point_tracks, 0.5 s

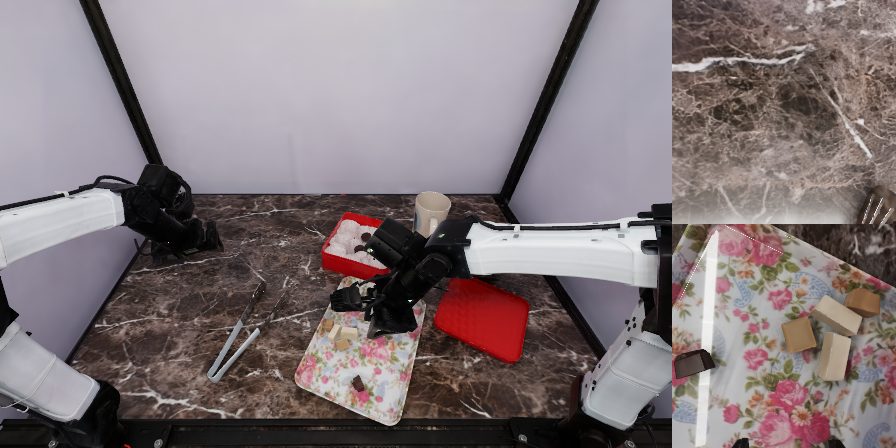R 69 196 622, -41 70 59, -8 -67 74, 35. L -313 67 741, 18 43 88, 96 -28 -6, 95. Camera 658, 0 -76 -65
0: (405.1, 289.6, 0.551)
1: (374.1, 338.8, 0.602)
2: (369.4, 313.0, 0.642)
10: (166.1, 231.5, 0.635)
11: (223.4, 246.1, 0.737)
12: (176.8, 259.8, 0.744)

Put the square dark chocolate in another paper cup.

0: (407.1, 327.3, 0.525)
1: (379.6, 381.0, 0.568)
2: (369.8, 352.6, 0.608)
10: (166.0, 231.4, 0.635)
11: (223.4, 246.0, 0.737)
12: (176.8, 259.7, 0.744)
